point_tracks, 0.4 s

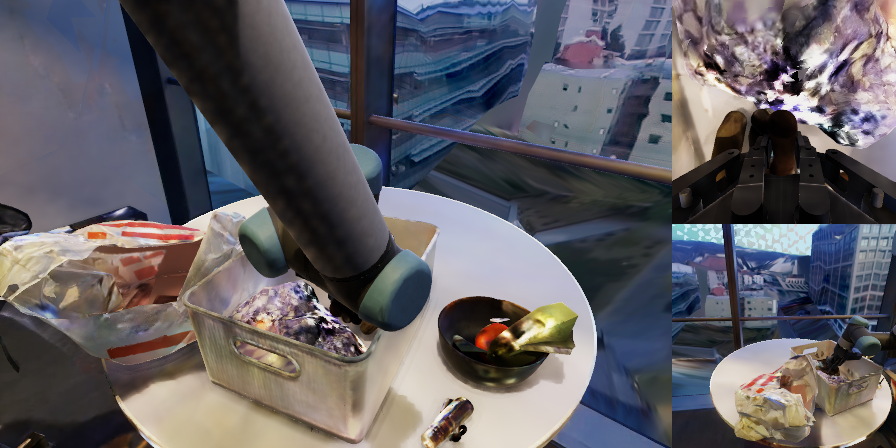R 12 127 720, -3 68 73, -90 -33 27, 23. Camera 534, -2 -88 -47
0: (346.3, 253.6, 0.633)
1: (354.1, 301.9, 0.715)
2: (331.8, 292.6, 0.726)

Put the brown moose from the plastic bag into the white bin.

0: (345.4, 254.4, 0.634)
1: (347.4, 300.1, 0.719)
2: (337.0, 295.7, 0.724)
